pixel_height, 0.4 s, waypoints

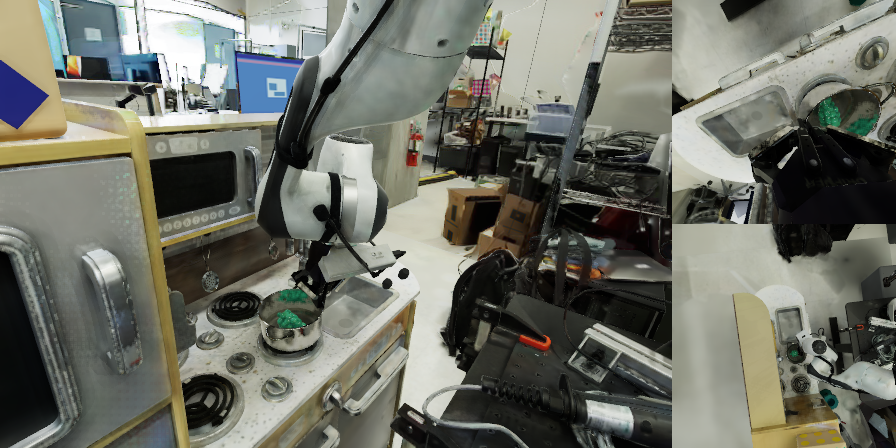R -13 404 607, -11 98 18, -86 0 -52, 6. Camera 484, 2 36 93, 100 -5 0

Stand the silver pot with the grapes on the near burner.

R319303076500500500494
